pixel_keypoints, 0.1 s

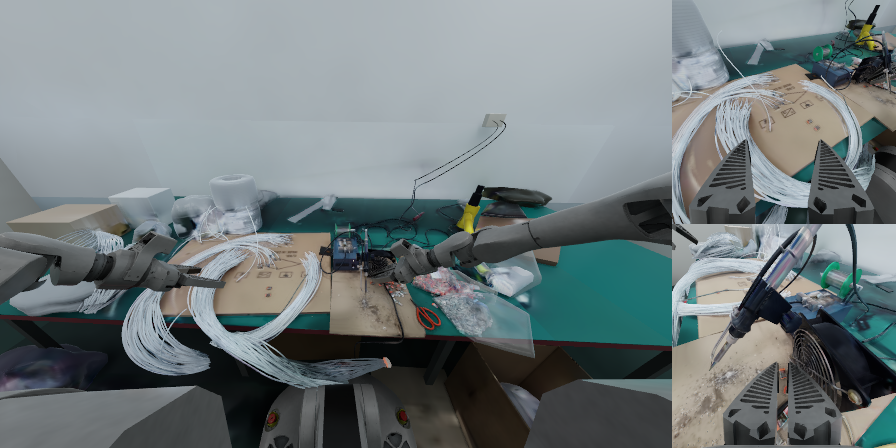R 157 213 752, -60 43 67, 50 -45 74, 16. L -409 172 607, 34 34 88, 88 23 -42, 119. Base. Camera 586, 1 -88 -47

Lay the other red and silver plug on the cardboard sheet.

R564568505537583511540577499 L333573500 B500500500
